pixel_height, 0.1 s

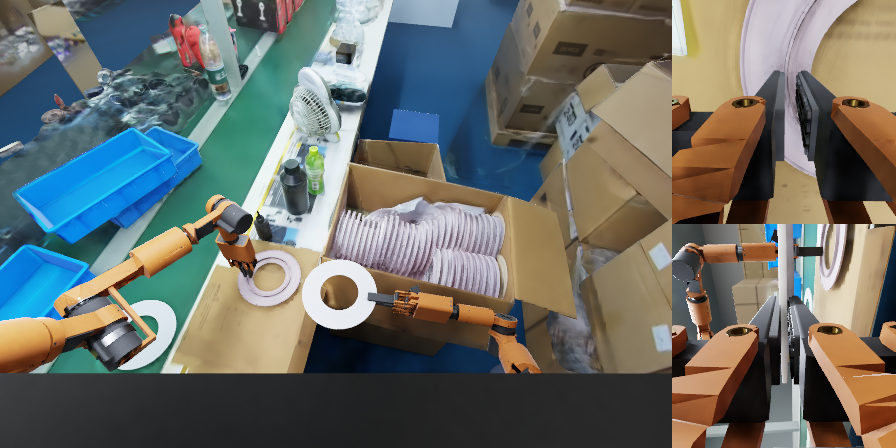R 100 786 334, -98 5 20, 4 100 -2, 4. L -271 893 464, 0 100 -1, 98 0 -19, 7. Base. Camera 924, 0 81 59, 100 0 0

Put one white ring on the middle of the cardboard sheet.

R373298138500500500496 L248273029500500500493 B500500500
